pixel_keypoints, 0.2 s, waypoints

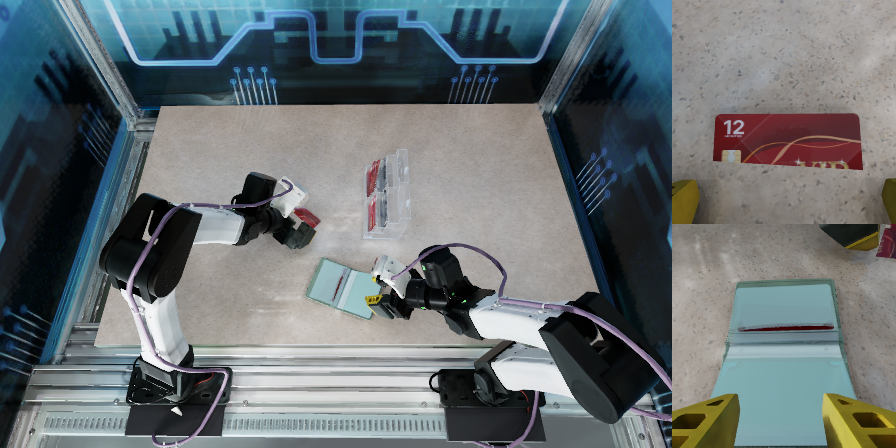R 80 140 937, -77 2 64, 36 -81 47, 41. L -100 -9 1071, 46 -2 89, 73 58 -36, 93. Camera 933, -1 -51 -86

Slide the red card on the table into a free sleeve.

R588605500533620498542578502 L429499503476518503443478503
